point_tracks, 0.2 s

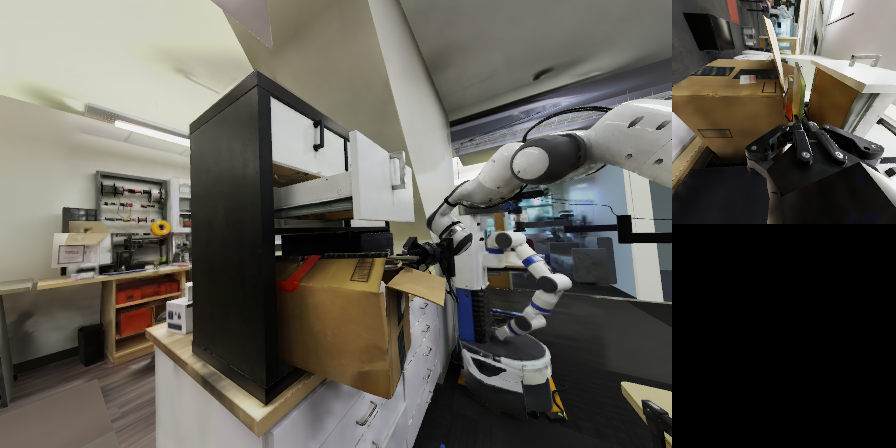R 213 107 694, -78 -2 -62, -3 -100 6, 8. Camera 370, -5 -100 5
0: (420.6, 254.1, 0.769)
1: (401.3, 261.0, 0.693)
2: (400.9, 252.5, 0.694)

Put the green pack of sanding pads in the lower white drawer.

0: (425.3, 242.8, 0.783)
1: (406.0, 251.8, 0.712)
2: (405.5, 245.9, 0.711)
